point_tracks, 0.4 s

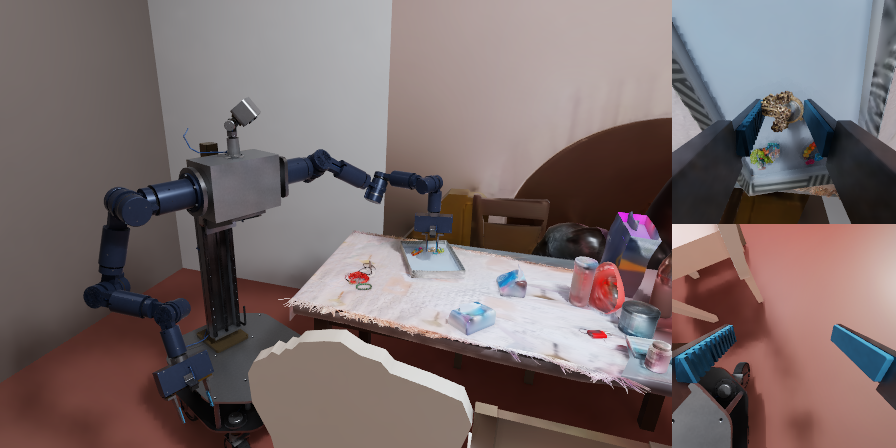R -421 565 1335, 32 95 0, -70 24 -68, 92. L 427 110 1963, 2 94 34, -98 -5 20, 36. Base. Head 46 52. Camera 847, 0 -94 -34
0: (184.3, 373.0, 1.335)
1: (213.4, 401.0, 1.372)
2: (179.9, 420.3, 1.297)
10: (433.2, 223.3, 1.922)
11: (425.3, 248.2, 1.969)
12: (438.2, 249.0, 1.957)
base: (0.000, 0.000, 0.000)
head: (0.800, 0.899)

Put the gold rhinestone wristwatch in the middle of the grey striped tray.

0: (184.3, 373.0, 1.335)
1: (213.4, 401.1, 1.372)
2: (179.9, 420.4, 1.297)
10: (434.0, 232.0, 1.939)
11: (430.1, 256.8, 1.981)
12: (434.7, 257.1, 1.977)
head: (0.799, 0.899)
